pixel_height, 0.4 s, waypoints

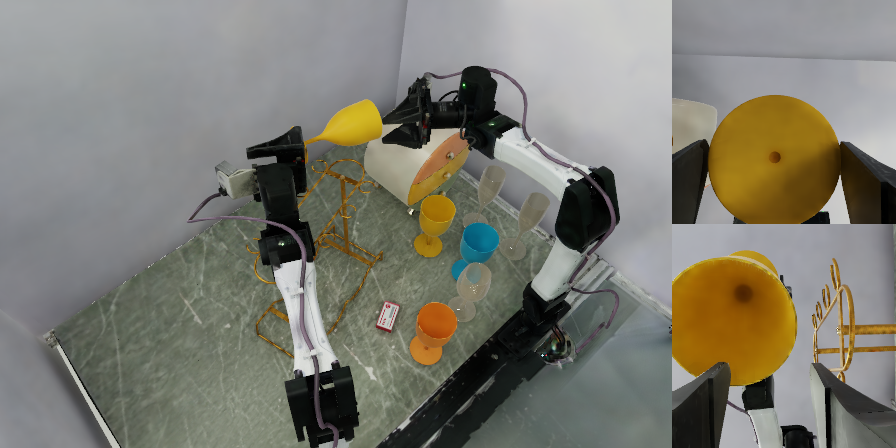R 106 756 759, -100 4 0, 4 100 -5, 45. L -84 724 674, -15 9 99, 1 -100 9, 75. Camera 1153, 0 82 57, 100 0 0

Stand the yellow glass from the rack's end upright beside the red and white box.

R386120416503501505501 L292142457508500499484
